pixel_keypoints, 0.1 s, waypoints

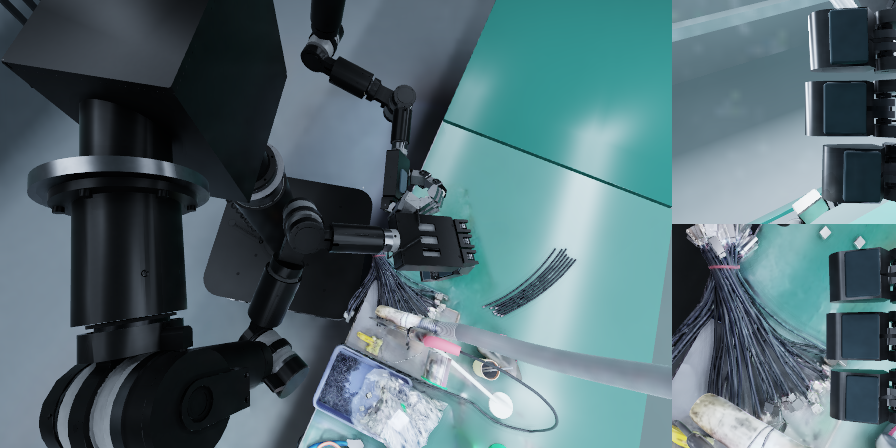R 176 43 718, -25 32 92, -78 -63 1, 30, tips -111 -67 129, -101 -101 127, -78 -121 127, -55 -139 121. L 277 -63 810, 92 9 -37, -33 70 -63, 10, tips -113 71 127, -93 91 118, -64 104 118, -42 121 110. Base. Camera 920, 0 -32 -95

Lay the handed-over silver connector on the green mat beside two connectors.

R573533513561560514546542517t500500500i500500500m500500500r500500500 L562455480608464516608456512t500499501i499501501m500501500r500501500
